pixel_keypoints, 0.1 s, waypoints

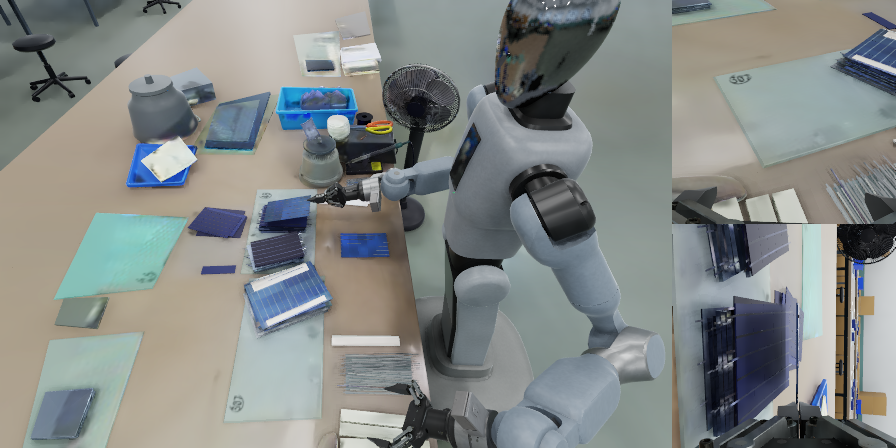R -89 -81 1263, -97 15 21, -25 -69 -68, 2. L 83 391 764, -73 19 66, 42 -64 65, 103. Camera 927, 0 -70 -71

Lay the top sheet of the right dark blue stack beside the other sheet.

R509456500475466497474462503
